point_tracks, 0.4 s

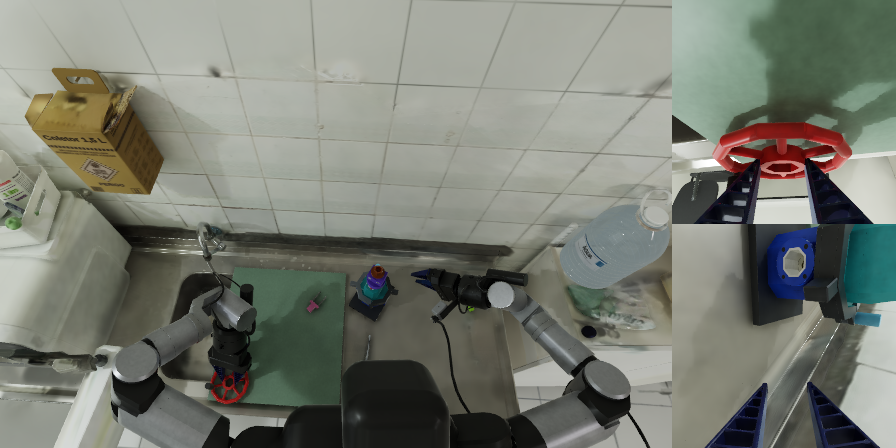R 250 170 1140, -72 -1 69, -53 -64 -56, 35. L -306 450 1050, -13 84 52, 96 24 -14, 38. Camera 1170, -1 -48 -88
0: (452.1, 283.1, 1.057)
1: (419.5, 283.3, 1.155)
2: (412.4, 273.5, 1.124)
10: (228.9, 352.6, 0.987)
11: (239.1, 382.9, 1.046)
12: (220.6, 377.0, 1.054)

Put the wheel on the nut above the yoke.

0: (452.1, 283.2, 1.057)
1: (419.5, 283.2, 1.155)
2: (412.3, 273.6, 1.124)
10: (228.1, 349.6, 0.971)
11: (232.9, 378.3, 1.033)
12: (226.4, 376.4, 1.035)
